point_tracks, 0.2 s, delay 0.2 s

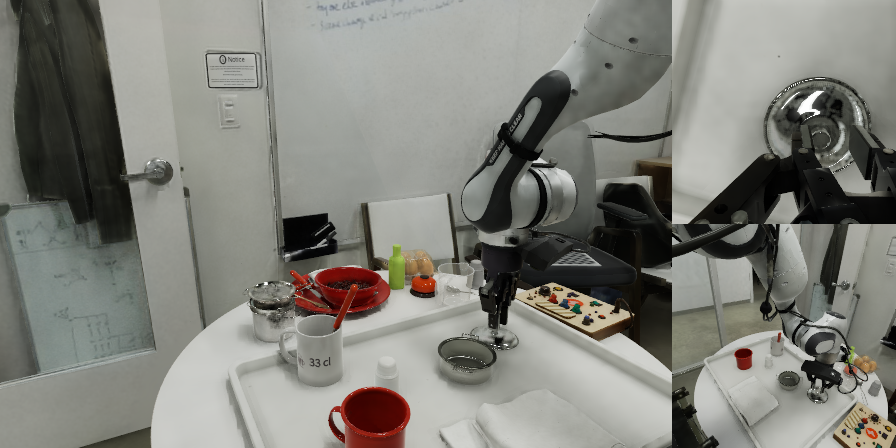R 321 192 854, 4 97 24, -70 20 -68, 33. Camera 476, -3 -96 -28
0: (501.2, 263.7, 0.824)
1: (503.6, 316.3, 0.872)
2: (491.6, 325.8, 0.836)

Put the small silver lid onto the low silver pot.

0: (499.5, 271.4, 0.832)
1: (500.8, 322.3, 0.882)
2: (488.6, 332.1, 0.847)
